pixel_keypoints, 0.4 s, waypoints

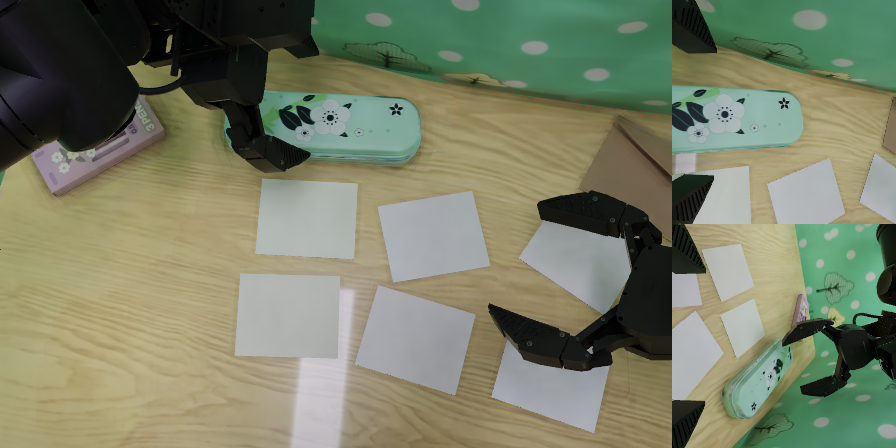R 155 29 676, -80 -26 54, 48 -82 31, 108. L -26 -124 774, 51 17 84, -8 99 -15, 107. Camera 766, 0 -30 -96

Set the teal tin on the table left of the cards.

R792605500 L426303554485422550492290545
